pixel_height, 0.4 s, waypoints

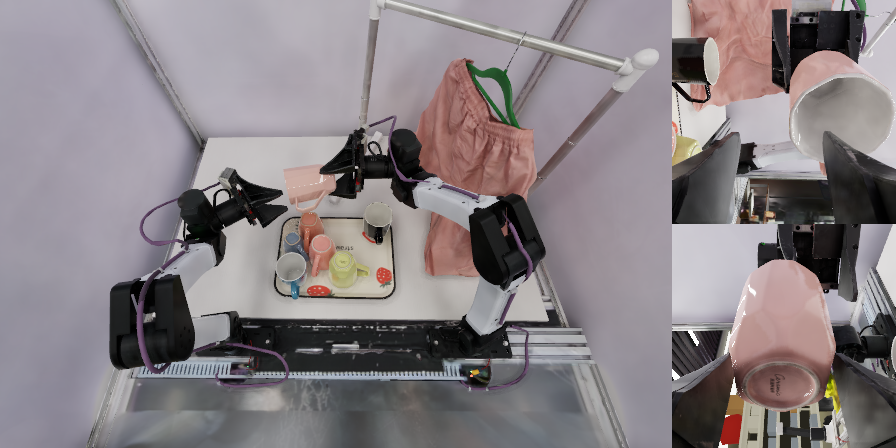R -39 561 438, -100 0 0, 0 100 -2, 75. L -157 609 412, 84 2 54, 0 -100 3, 59. Camera 856, -2 87 49, 100 3 0

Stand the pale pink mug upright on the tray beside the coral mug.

R326180293499501500459 L289194255503499501501
